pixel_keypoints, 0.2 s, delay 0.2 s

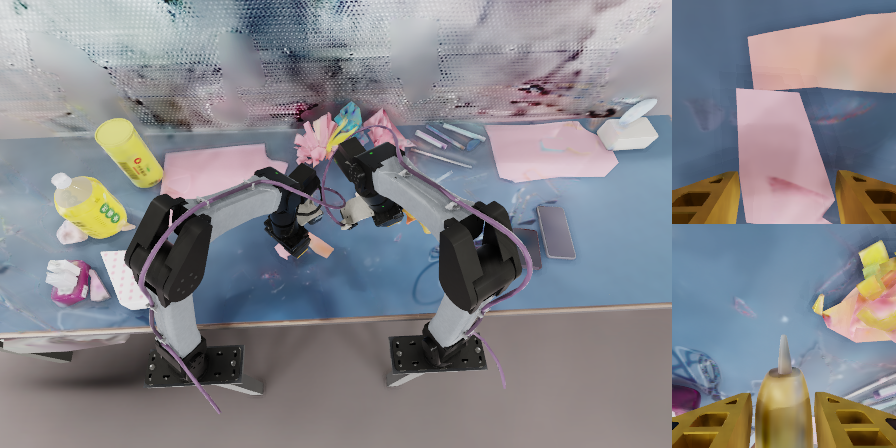R 124 -32 848, 32 24 92, -32 -88 34, 27. L -116 48 898, -2 49 87, 74 60 -32, 45. Camera 851, 0 -47 -88

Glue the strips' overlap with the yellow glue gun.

R541456500554485506550474494 L453491521465536521451516518
